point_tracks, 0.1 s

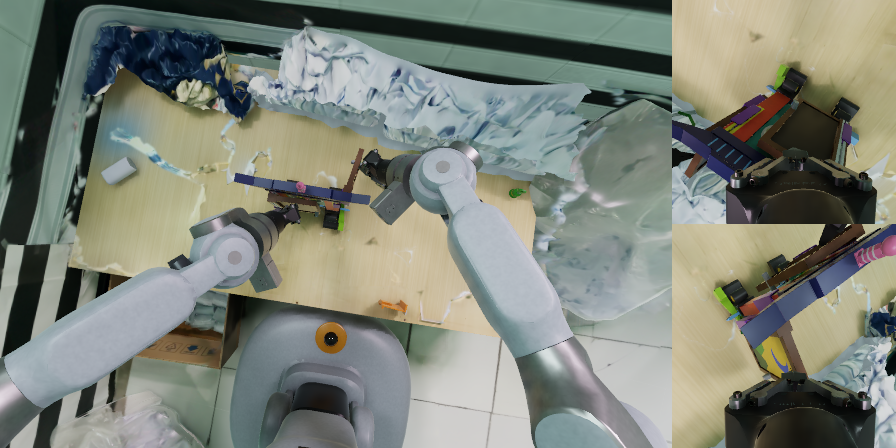R 57 -127 772, -34 -22 92, -65 -64 -40, 0. L -89 -39 769, 24 -29 93, -91 28 32, 0. Camera 987, -1 -6 -100
0: (385.8, 172.1, 0.663)
1: (363.7, 170.9, 0.776)
2: (358.1, 164.7, 0.768)
10: (274.6, 221.9, 0.657)
11: (292.5, 208.2, 0.772)
12: (300.2, 205.6, 0.765)

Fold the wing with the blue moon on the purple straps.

0: (375.0, 166.7, 0.664)
1: (354.3, 166.4, 0.778)
2: (348.7, 160.1, 0.770)
10: (274.7, 222.0, 0.657)
11: (292.5, 208.2, 0.772)
12: (300.2, 205.6, 0.765)
